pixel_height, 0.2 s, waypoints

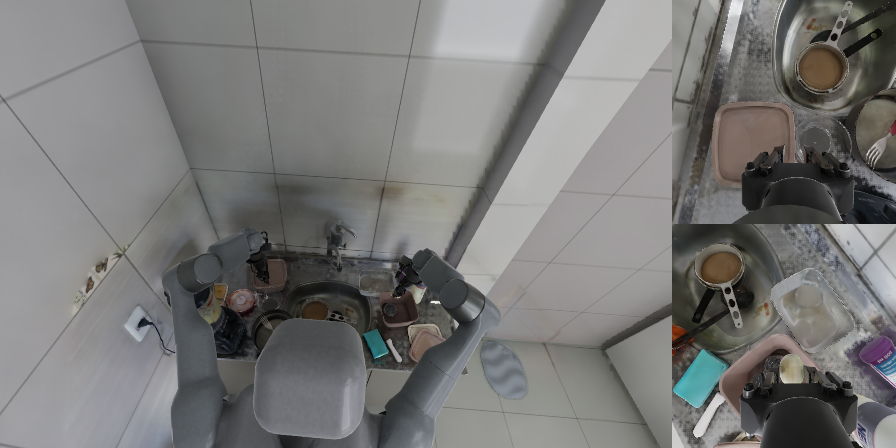R 300 1140 668, -18 97 13, 57 0 82, 38. L -283 1134 724, 13 99 3, 16 0 -99, 30. Camera 1400, 2 72 69, 100 -3 0

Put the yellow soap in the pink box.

R398296261499504499488 L268280266500500500499
